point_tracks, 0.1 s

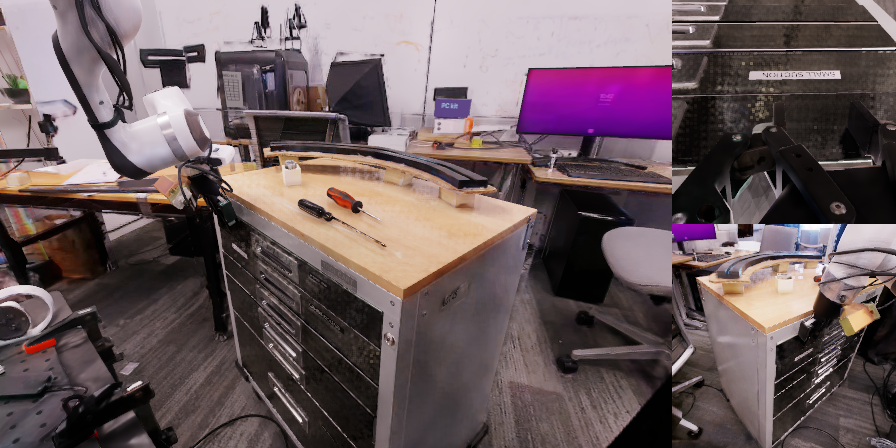R -279 2 865, 24 79 56, -65 -30 70, 47. Camera 263, 0 -91 -40
0: (208.4, 185.5, 0.798)
1: (234.9, 228.9, 0.842)
2: (224.2, 221.1, 0.889)

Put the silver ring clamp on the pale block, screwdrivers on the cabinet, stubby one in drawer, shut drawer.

0: (212.4, 183.4, 0.810)
1: (239.0, 225.7, 0.855)
2: (228.2, 218.3, 0.901)
